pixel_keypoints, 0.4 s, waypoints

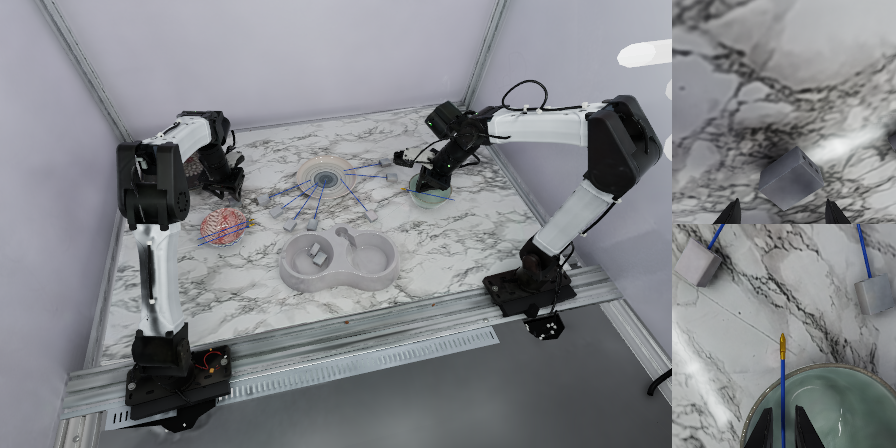R 222 -98 928, -36 46 81, 28 -78 56, 13. L -291 -77 973, 4 58 82, 98 15 -15, 48. Camera 768, 0 -60 -80

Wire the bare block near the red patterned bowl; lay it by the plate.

R612403500583449503585439498 L377408480403461479384442496
